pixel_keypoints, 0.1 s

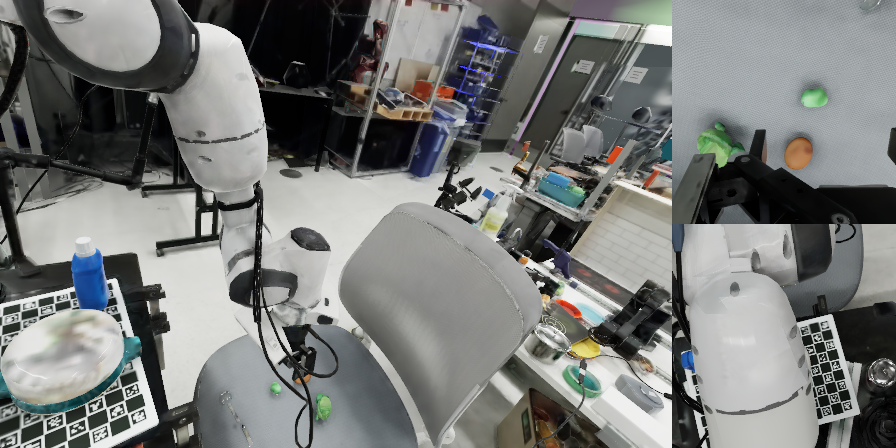R -119 313 733, -22 85 49, -69 -49 53, 89. Camera 657, 22 -85 -49

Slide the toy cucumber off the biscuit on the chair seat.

R455653503461733505434684500
